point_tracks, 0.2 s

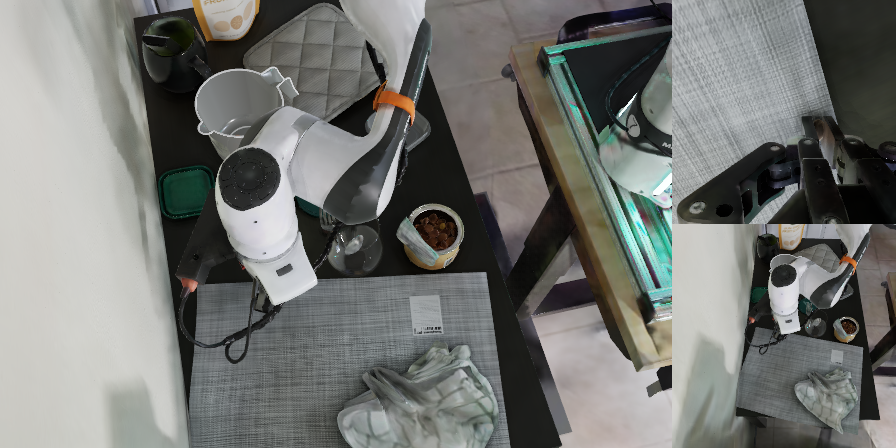R -85 96 1091, 3 43 90, 30 -87 40, 12. Camera 1039, 0 -43 -90
0: (270.3, 257.0, 0.982)
1: (276.1, 297.5, 1.084)
2: (283.0, 278.5, 1.097)

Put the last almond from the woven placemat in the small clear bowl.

0: (262.7, 240.1, 0.954)
1: (271.1, 279.5, 1.059)
2: (275.7, 267.1, 1.067)
